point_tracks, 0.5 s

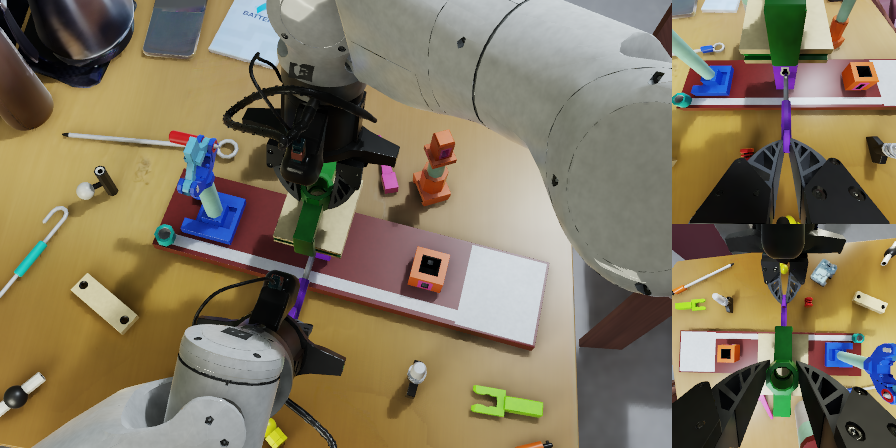R -19 -35 746, -7 62 78, -96 -26 11, 32. L -52 112 789, 13 -8 99, 96 25 -11, 12. Camera 834, 0 -41 -91
0: (324.6, 103.5, 0.652)
1: (341.4, 196.4, 0.743)
2: (293.7, 183.9, 0.749)
10: (263.9, 354.3, 0.670)
11: (302.8, 330.0, 0.787)
12: (275.4, 322.3, 0.790)

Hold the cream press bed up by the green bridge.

0: (324.6, 103.5, 0.652)
1: (326.6, 192.6, 0.745)
2: (308.2, 187.7, 0.747)
10: (267.9, 339.2, 0.676)
11: (300.6, 315.8, 0.793)
12: (283.4, 310.9, 0.795)
